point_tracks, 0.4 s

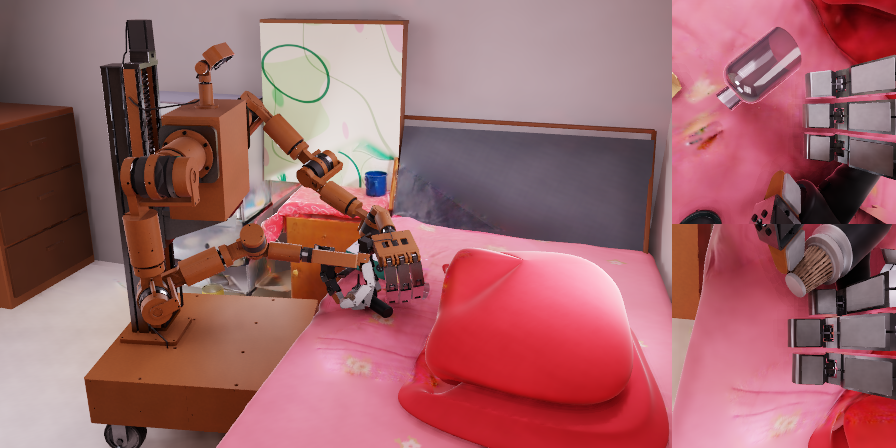R 28 225 1793, -19 97 16, -57 -24 78, 18, tips -138 -53 130, -137 -96 124, -91 -103 116, -71 -129 105. L 142 206 1862, -6 83 56, 81 37 -46, 35, tips -130 64 126, -131 103 125, -107 130 125, -83 154 113. Camera 860, 0 -94 -34
0: (354.4, 262.7, 1.774)
1: (349.9, 305.5, 1.778)
2: (342.1, 300.9, 1.808)
3: (-0.138, -0.053, 0.130)
4: (-0.137, -0.096, 0.124)
5: (-0.091, -0.103, 0.116)
6: (-0.071, -0.129, 0.105)
10: (388.4, 261.5, 1.794)
11: (392.1, 297.6, 1.849)
12: (376.3, 289.8, 1.875)
13: (-0.130, 0.064, 0.126)
14: (-0.131, 0.103, 0.125)
15: (-0.107, 0.130, 0.125)
16: (-0.083, 0.154, 0.113)

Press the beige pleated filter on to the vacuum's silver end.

0: (352.9, 263.2, 1.772)
1: (348.4, 305.9, 1.779)
2: (340.9, 301.3, 1.807)
6: (-0.071, -0.130, 0.105)
10: (388.4, 261.5, 1.794)
11: (392.0, 297.6, 1.849)
12: (376.3, 289.8, 1.874)
13: (-0.131, 0.064, 0.126)
